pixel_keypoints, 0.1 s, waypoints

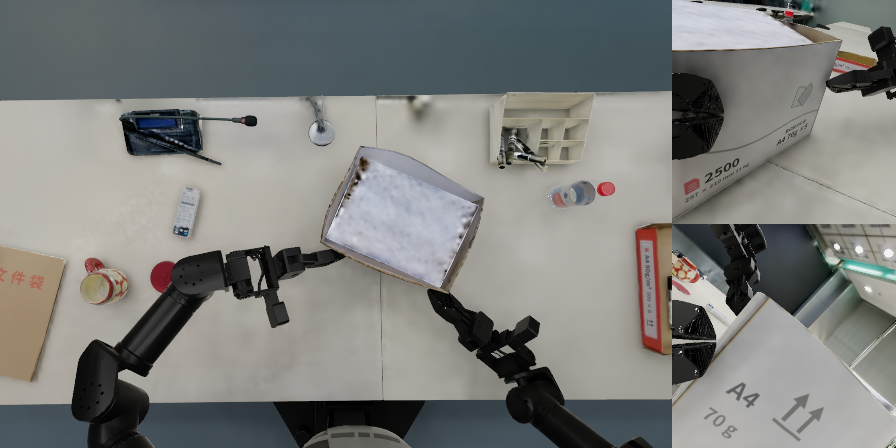R 233 167 1022, -75 -66 6, 49 -49 73, 0. L 12 77 1020, 86 -10 49, -44 35 83, 0. Camera 1172, -1 -3 -100

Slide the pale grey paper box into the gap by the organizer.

R639642495600595494603588494 L460552494504541494508538494
